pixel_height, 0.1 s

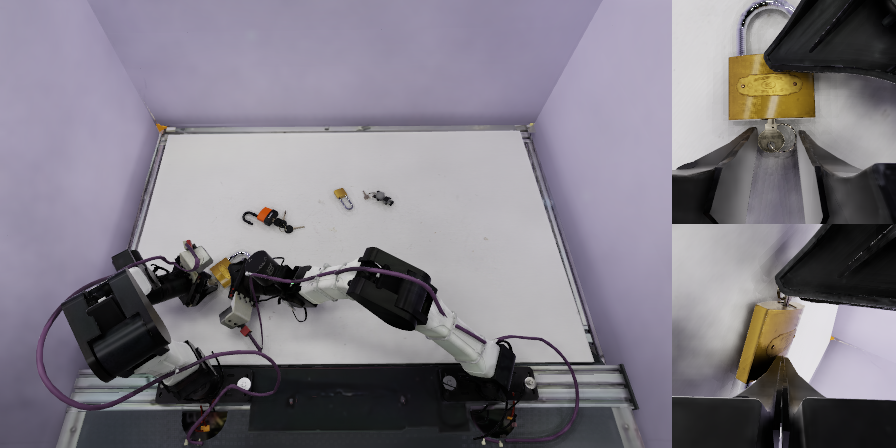R -275 926 424, -84 49 21, -48 -87 10, 0. L -322 927 394, 62 57 54, 64 4 -77, 29. Camera 953, -1 86 51, 100 2 0

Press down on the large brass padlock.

R234276009498499495500 L213280027501500499471
